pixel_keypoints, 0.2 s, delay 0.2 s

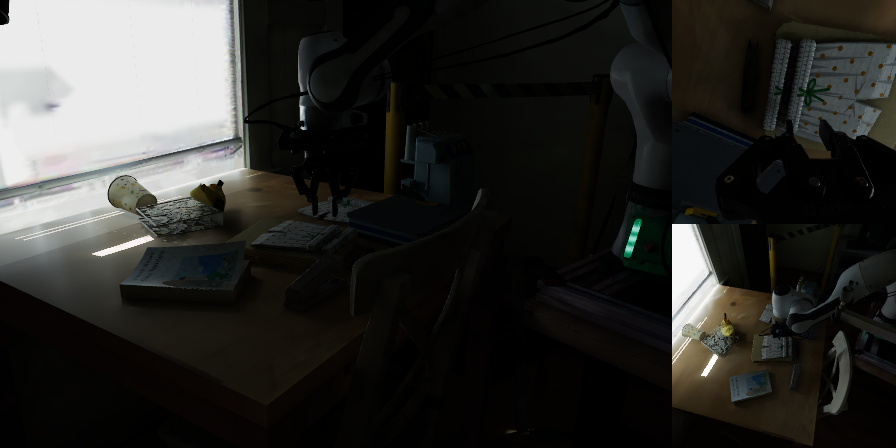R -22 -29 1194, 2 94 35, -97 -6 23, 38. Camera 449, 0 -95 -33

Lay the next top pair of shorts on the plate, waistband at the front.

R491393484506482480477478485
